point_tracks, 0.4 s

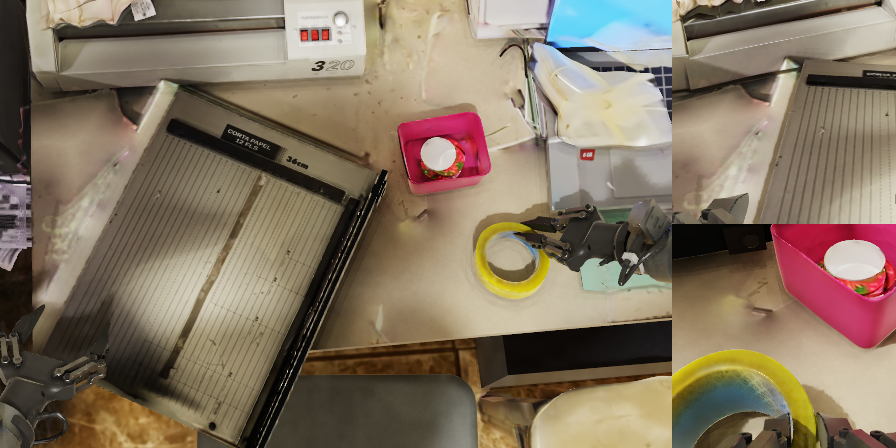R 271 9 1277, -63 -10 77, 49 -81 30, 18. L -331 119 1118, 21 -61 76, 97 25 -6, 89. Camera 1287, 0 -26 -96
0: (593.5, 239.5, 1.184)
1: (517.0, 241.2, 1.271)
2: (528.4, 219.7, 1.282)
10: (30.4, 389.3, 1.026)
11: (116.3, 329.3, 1.114)
12: (34.8, 306.9, 1.121)

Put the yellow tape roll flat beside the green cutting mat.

0: (591.4, 242.1, 1.193)
1: (518.3, 238.7, 1.282)
2: (524.2, 227.5, 1.288)
